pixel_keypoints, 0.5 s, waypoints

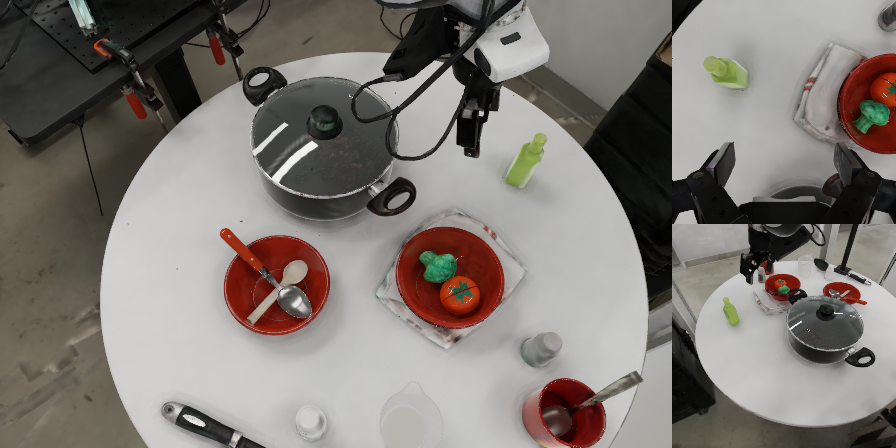R 212 -132 722, 22 54 81, -42 80 -42, 88. Camera 774, -1 -46 -89

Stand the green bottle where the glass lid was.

R648263496657324496635402498
